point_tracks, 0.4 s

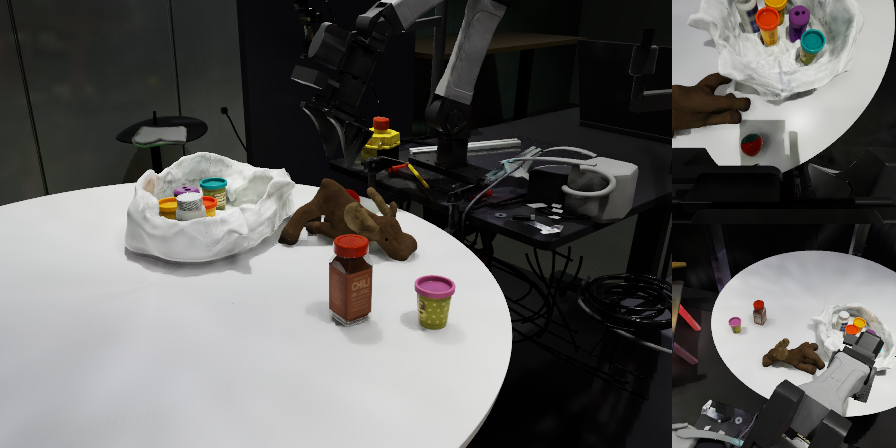R 10 -133 1198, -39 91 12, -49 -32 81, 74. Camera 414, 0 -93 -37
0: (365.7, 98.0, 1.183)
1: (353.6, 161.6, 1.160)
2: (329.4, 150.3, 1.236)

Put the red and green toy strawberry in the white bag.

0: (384.6, 92.6, 1.144)
1: (375.9, 158.5, 1.118)
2: (345.9, 147.9, 1.189)
